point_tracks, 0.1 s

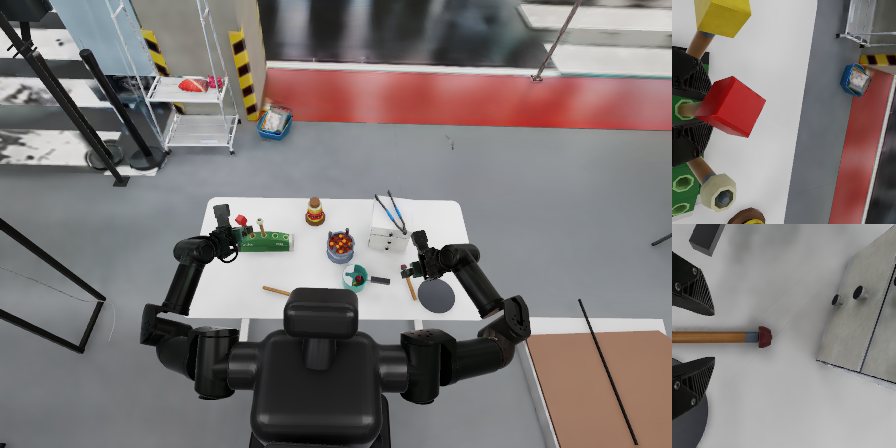R 298 199 1397, -9 28 96, 98 -17 14, 41. L -363 17 1431, 11 -20 97, 98 -13 -13, 15. Camera 1339, 2 -55 -83
0: (420.8, 269.4, 1.283)
1: (403.8, 275.6, 1.393)
2: (418.5, 272.7, 1.402)
10: (235.3, 234.9, 1.315)
11: (250.8, 227.6, 1.429)
12: (242.7, 228.7, 1.434)

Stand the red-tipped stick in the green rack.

0: (420.7, 269.4, 1.283)
1: (403.7, 275.6, 1.393)
2: (418.5, 272.7, 1.402)
10: (236.0, 235.7, 1.319)
11: (250.9, 228.5, 1.434)
12: (243.9, 229.4, 1.438)
